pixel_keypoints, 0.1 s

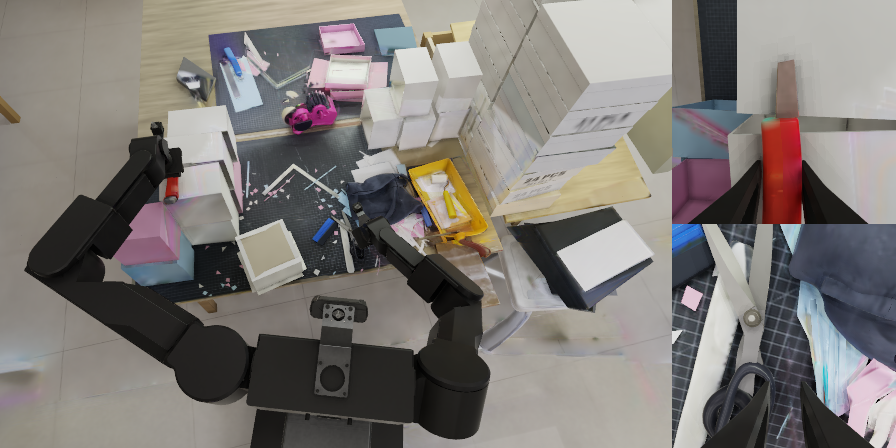R 96 47 1370, -14 20 97, 89 -41 22, 22. L -445 -137 1105, -8 21 98, 98 -16 11, 29. Camera 1266, 2 -46 -89

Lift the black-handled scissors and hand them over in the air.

R536516507527529507532525504 L322401500350422501325428499
